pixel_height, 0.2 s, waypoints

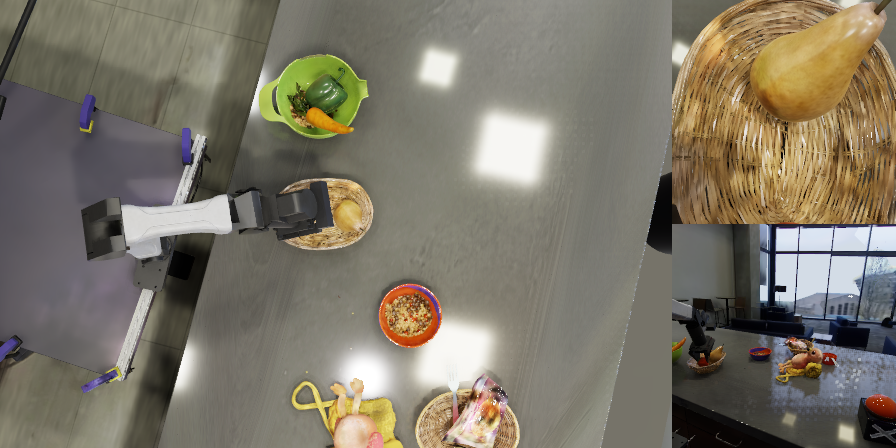R -90 1372 144, 46 89 8, 17 0 -99, 38. Camera 1439, 0 100 10, 100 0 0

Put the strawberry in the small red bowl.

R300218125502499491486
